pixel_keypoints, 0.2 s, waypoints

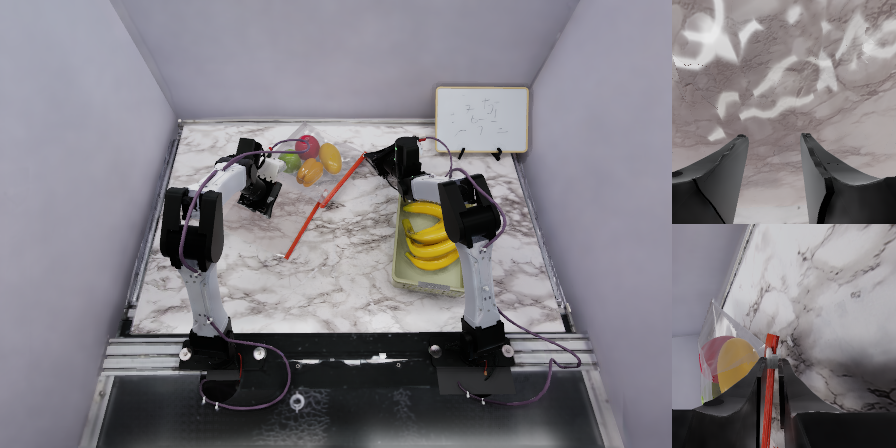R 108 -213 1160, -35 -54 77, 44 63 64, 11. L -217 -42 1085, 17 22 96, 90 37 -24, 41. Camera 951, 1 -49 -87

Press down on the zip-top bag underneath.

R565416507549385508552392503 L411461508437483507419473507
